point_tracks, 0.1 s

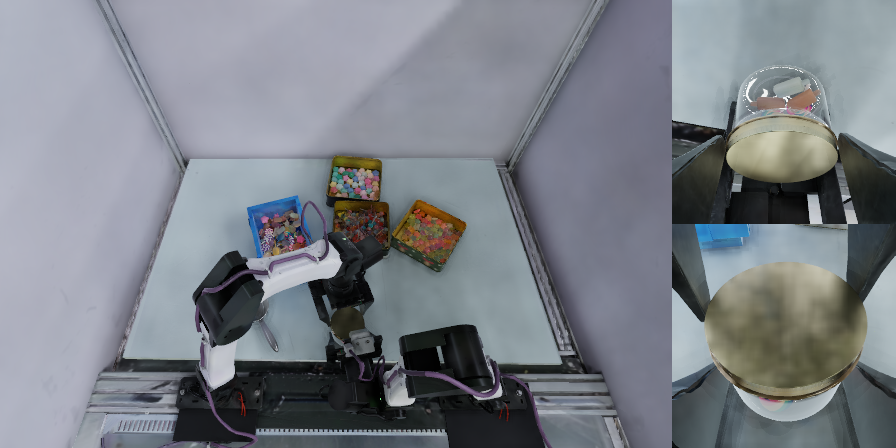R 30 277 934, -20 -75 63, 98 -16 12, 81. L 21 225 914, -1 57 82, 94 -26 20, 83. Camera 951, 0 -56 -83
0: (359.1, 380.7, 0.858)
1: (328.6, 336.5, 0.928)
2: (367.1, 328.9, 0.940)
10: (346.3, 294.6, 0.815)
11: (363.7, 307.8, 0.924)
12: (324.8, 320.6, 0.904)

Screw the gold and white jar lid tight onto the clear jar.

0: (359.4, 381.9, 0.857)
1: (330.2, 338.1, 0.929)
2: (364.2, 330.4, 0.939)
10: (345.9, 294.8, 0.815)
11: (359.9, 309.1, 0.922)
12: (328.2, 319.6, 0.906)
